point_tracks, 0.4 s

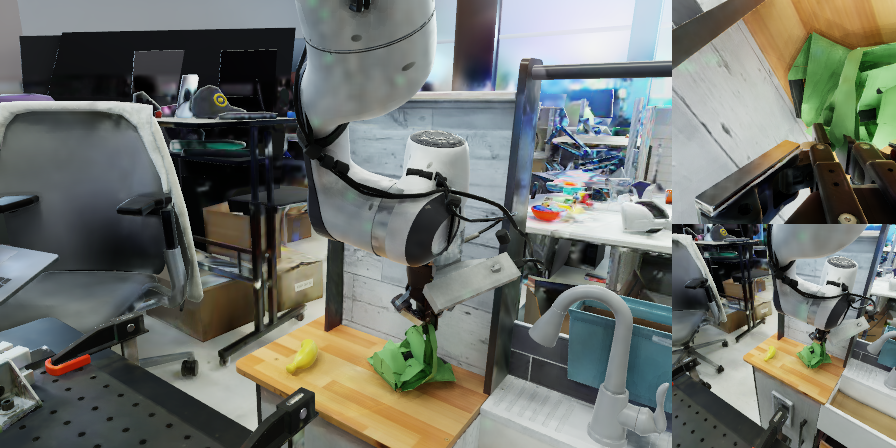R 155 168 798, 9 80 59, -90 31 -29, 9. Camera 460, 0 -97 -26
0: (431.4, 271.4, 0.726)
1: (436.3, 321.6, 0.802)
2: (421.7, 328.2, 0.794)

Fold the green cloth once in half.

0: (428.1, 273.8, 0.729)
1: (431.9, 324.7, 0.803)
2: (421.7, 329.2, 0.798)
